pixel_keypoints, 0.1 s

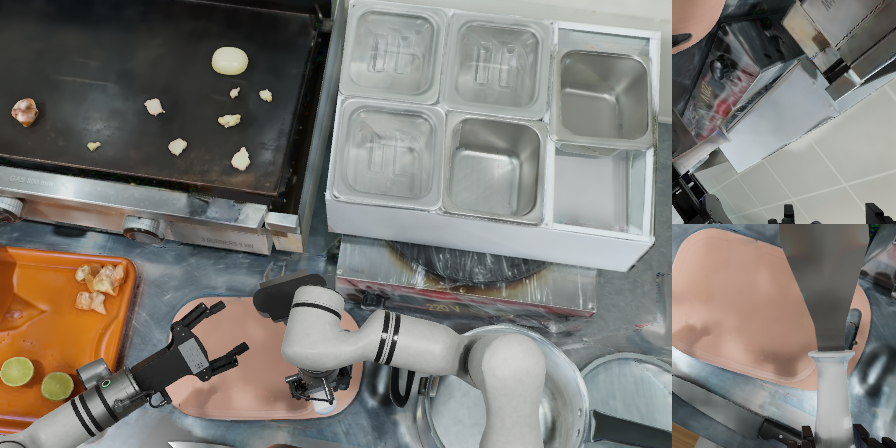R -23 246 1136, 0 42 91, 95 -29 14, 37. L -151 147 1055, 83 -49 25, -43 -86 -27, 63. Camera 1329, 0 -42 -91

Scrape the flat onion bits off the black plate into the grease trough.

R485713485479746489492741484 L323723504387619495414695504
